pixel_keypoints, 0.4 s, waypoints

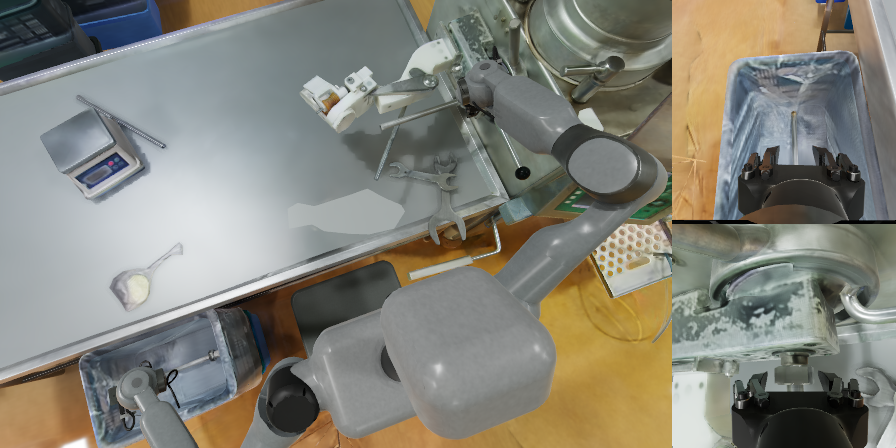R 404 -392 1074, 20 -26 94, 30 94 19, 71. L -596 500 1083, -42 37 83, -34 -91 23, 49. Camera 1212, 0 -25 -97

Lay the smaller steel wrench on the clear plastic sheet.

R644313462626295466632344472 L311737500310718501315755499
